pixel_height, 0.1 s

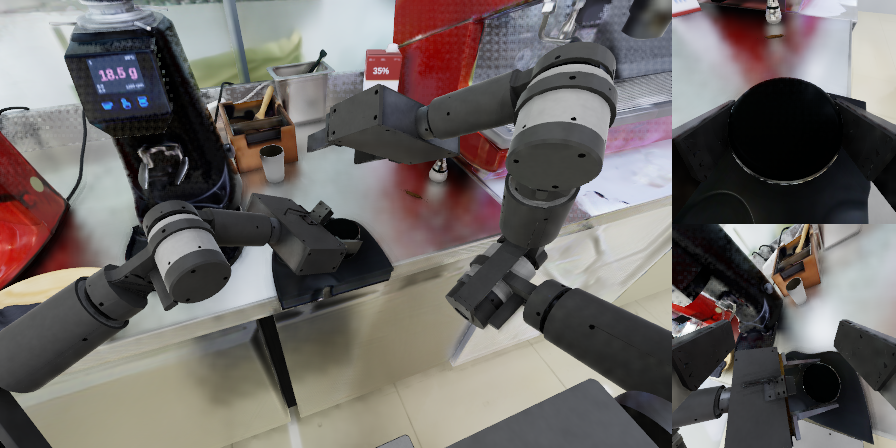R 3 262 438, -63 54 55, 77 49 41, 86. L 6 423 412, 63 58 51, 63 -1 -77, 70. Base. Head -20 44. Camera 468, 0 69 72, 100 0 0

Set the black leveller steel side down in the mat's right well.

R339150206500500500500 L340235043500500500486 B500500500 E501499
